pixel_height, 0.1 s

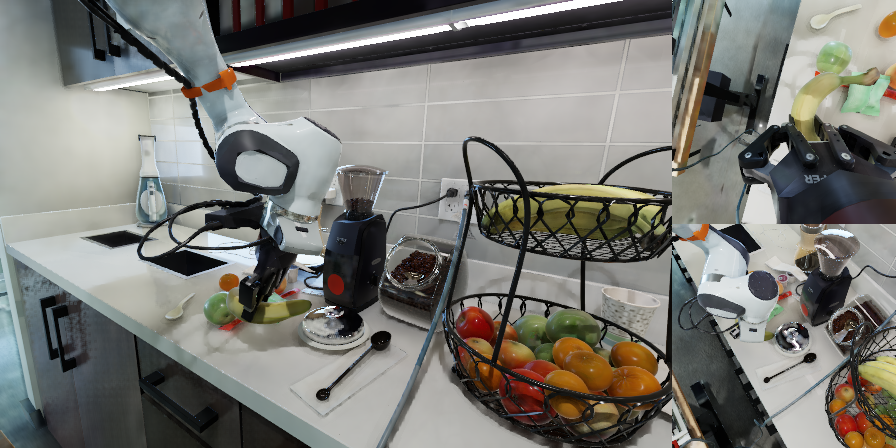R -142 286 553, -35 93 12, 33 0 95, 35. Camera 381, 1 22 98, 100 -3 0

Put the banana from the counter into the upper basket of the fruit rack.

R256307099500500500499
